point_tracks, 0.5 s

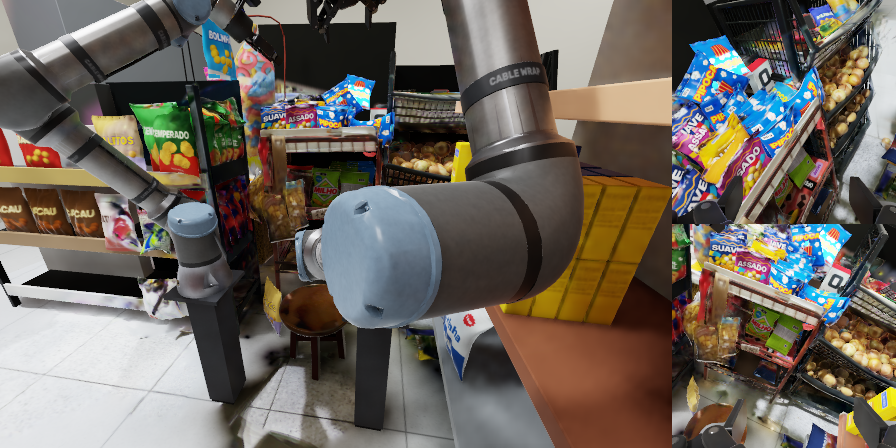R 24 -394 582, 7 24 97, 93 -36 2, 87. L -190 -524 907, 64 32 70, 48 55 -69, 84. Camera 940, 0 -93 -38
0: (345.6, -31.5, 0.466)
1: (323.5, 42.4, 0.581)
2: (371.7, 24.5, 0.584)
10: (244.5, 31.3, 0.823)
11: (282.4, 63.6, 0.871)
12: (271.6, 58.7, 0.943)

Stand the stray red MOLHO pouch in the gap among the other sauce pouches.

0: (345.6, -31.5, 0.466)
1: (323.4, 42.4, 0.581)
2: (371.7, 24.5, 0.584)
10: (226.5, 25.9, 0.851)
11: (263.5, 59.2, 0.916)
12: (246.3, 59.0, 0.977)
